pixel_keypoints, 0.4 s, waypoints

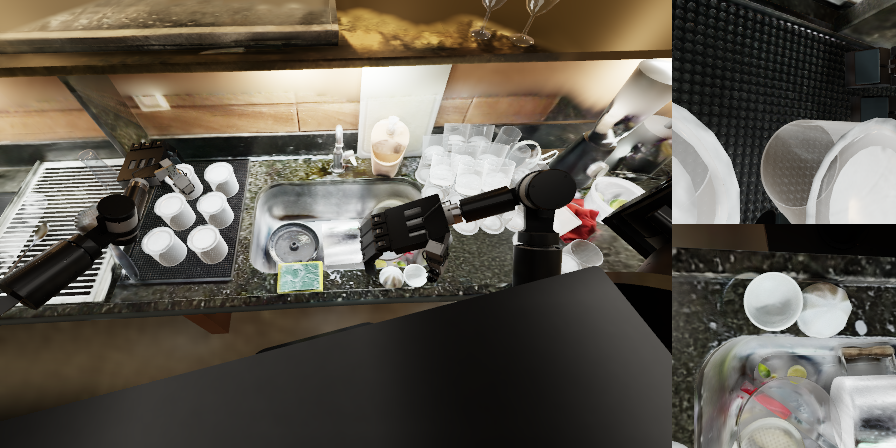R 185 104 708, 42 54 73, 73 29 -62, 114, tips -113 -42 144, -160 -172 129, -135 -193 129, -108 -213 122. L -485 -129 923, 13 56 82, -73 -50 46, 56, tips -108 54 139, -132 141 133, -95 146 134, -66 157 127. Base. Head -14 57. Camera 769, 0 -54 -84

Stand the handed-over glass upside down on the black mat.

R562529502552550502600581503t500500500i500500500m500501500r500500500 L325397501344432499354445504t500500500i500500501m500499500r500500500 B500500500 E500499
